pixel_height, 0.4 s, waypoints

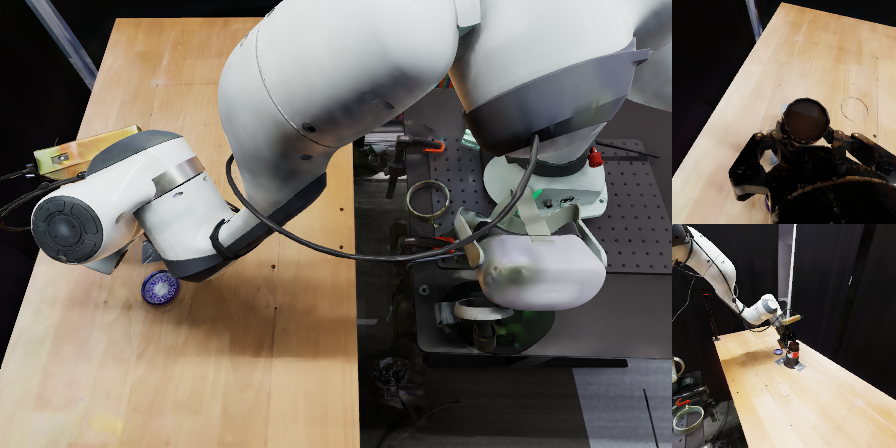R -329 647 382, -19 78 59, 95 -1 32, 71. Camera 743, -1 89 45, 100 1 0

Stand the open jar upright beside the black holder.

R130169176499500500460
